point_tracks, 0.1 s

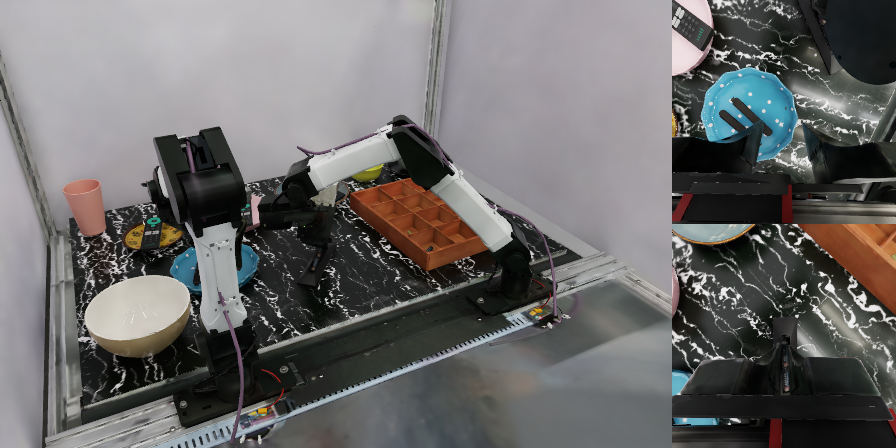R -34 44 1232, 20 18 96, 96 14 -22, 9. L -229 70 1111, 49 34 80, 74 33 -59, 62. Camera 705, 0 -86 -51
0: (309.1, 234.1, 1.116)
1: (315.6, 241.5, 1.235)
2: (327.5, 243.3, 1.228)
10: (188.9, 238.5, 1.015)
11: (241.1, 263.8, 1.087)
12: (217.6, 249.8, 1.135)

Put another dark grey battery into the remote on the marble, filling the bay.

0: (308.9, 235.1, 1.117)
1: (317.8, 242.9, 1.235)
2: (325.8, 244.1, 1.230)
10: (188.9, 238.5, 1.015)
11: (241.2, 263.8, 1.087)
12: (217.5, 249.8, 1.136)
